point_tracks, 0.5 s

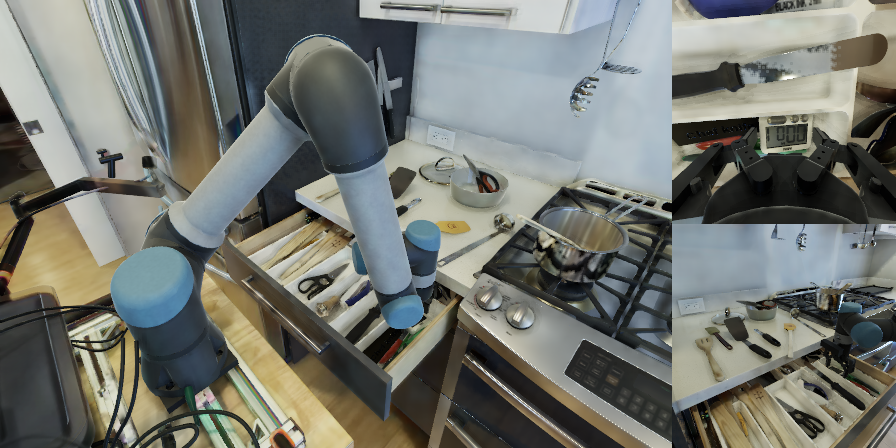R 205 252 959, 5 81 59, 77 -40 49, 85. Camera 632, -3 -82 -58
0: (417.3, 287.5, 0.889)
1: (399.9, 330.3, 0.934)
2: (426.3, 309.1, 0.985)

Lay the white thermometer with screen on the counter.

0: (418.0, 288.0, 0.891)
1: (400.2, 330.7, 0.935)
2: (426.5, 309.8, 0.987)
